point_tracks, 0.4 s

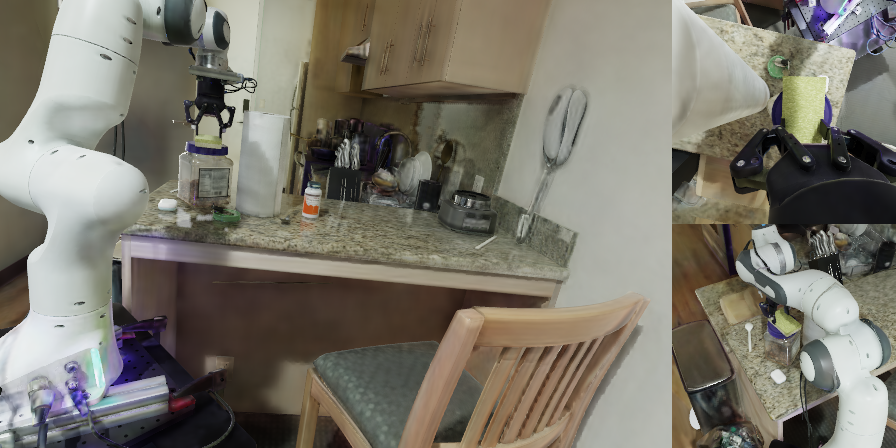R -364 -247 1135, -6 100 6, -94 -4 -33, 59. Camera 333, 15 -95 -28
0: (210.7, 95.3, 1.128)
1: (223.1, 139.4, 1.148)
2: (194.3, 136.4, 1.122)

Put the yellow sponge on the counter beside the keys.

0: (208.9, 85.9, 1.108)
1: (213.4, 130.3, 1.123)
2: (199.1, 128.5, 1.111)
